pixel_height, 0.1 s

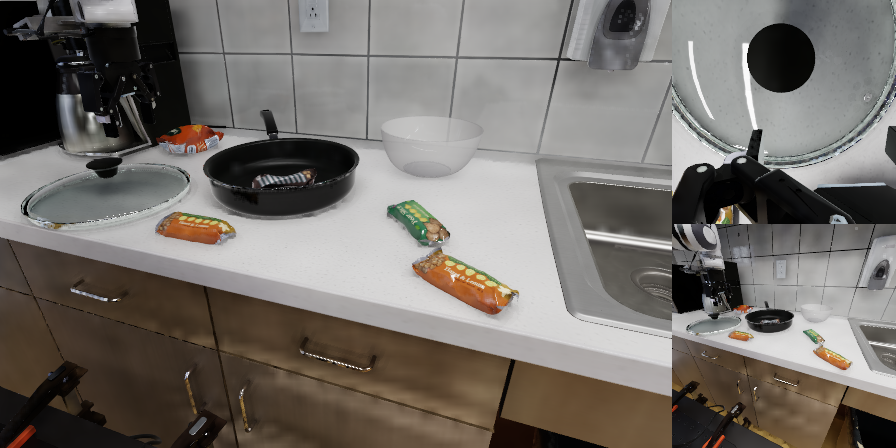R -358 176 693, -4 100 1, 26 0 96, 87. Camera 293, -1 47 88, 100 2 0

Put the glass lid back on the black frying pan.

R114134115497510496499
